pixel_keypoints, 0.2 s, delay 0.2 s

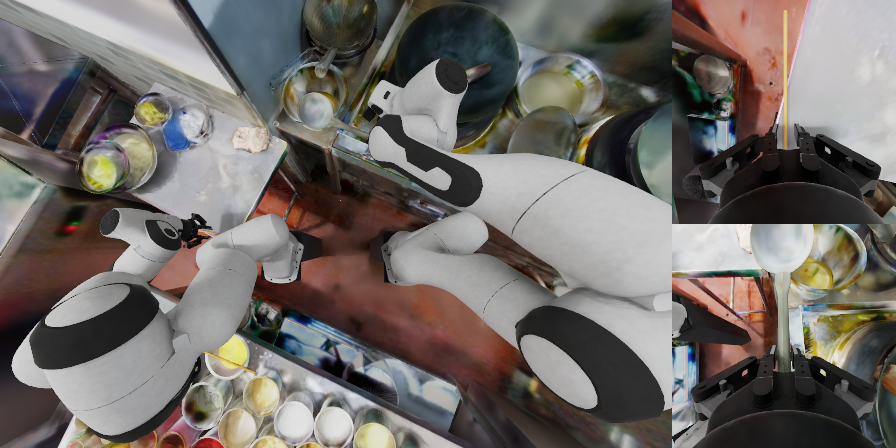R 117 -286 685, -27 -7 96, 49 -87 7, 22. L -526 34 850, 14 12 98, 18 -98 9, 26. Camera 864, -7 -12 -99

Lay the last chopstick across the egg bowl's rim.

R554348500534374501536366499 L345508499372505500369522499
